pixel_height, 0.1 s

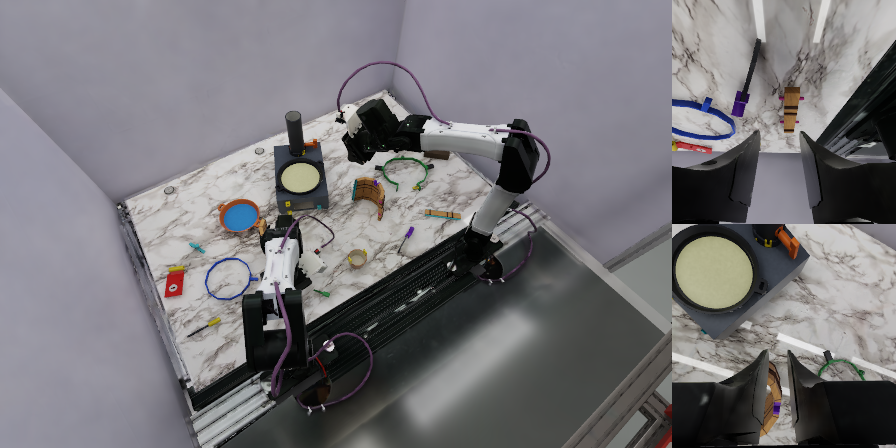R 49 747 723, -59 63 51, 55 -16 82, 22. L -162 877 325, -11 99 -7, 60 2 -80, 45. Camera 940, 0 85 53, 100 0 0

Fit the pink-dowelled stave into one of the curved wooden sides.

R352153193500500500501 L275303055494501505499
